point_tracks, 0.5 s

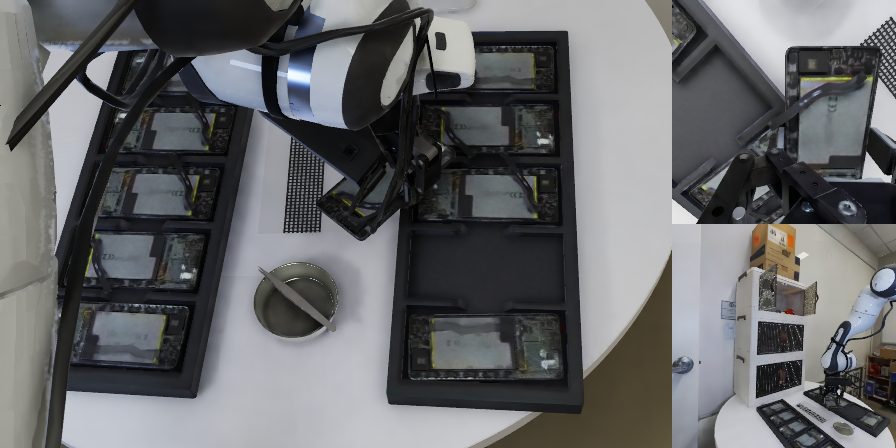R 55 -50 992, 12 56 82, -69 -54 47, 71. Camera 864, -12 -54 -83
0: (379.1, 101.5, 0.893)
1: (419.9, 199.9, 0.970)
2: (357.9, 155.2, 1.013)

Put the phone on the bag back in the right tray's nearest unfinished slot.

0: (436.3, 136.6, 0.848)
1: (451.8, 236.9, 0.929)
2: (428.3, 184.4, 0.967)
